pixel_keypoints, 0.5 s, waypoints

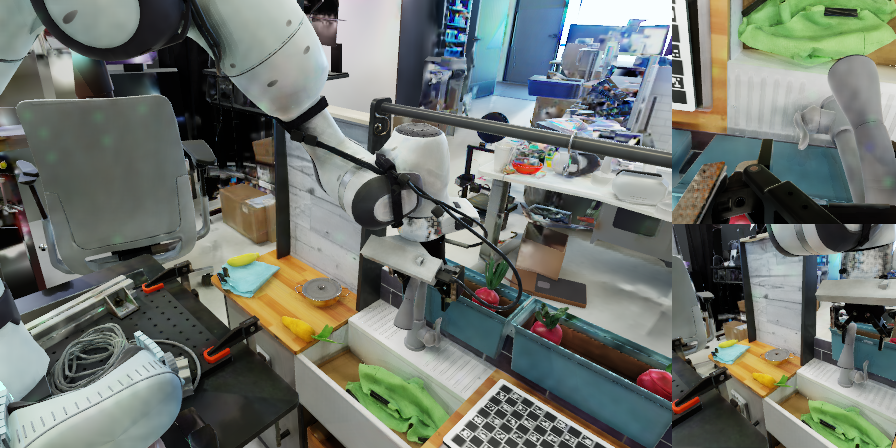R 171 144 794, 15 82 55, -75 -26 60, 75. Camera 663, 0 -89 -45

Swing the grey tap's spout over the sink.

R591538498617627497569599499
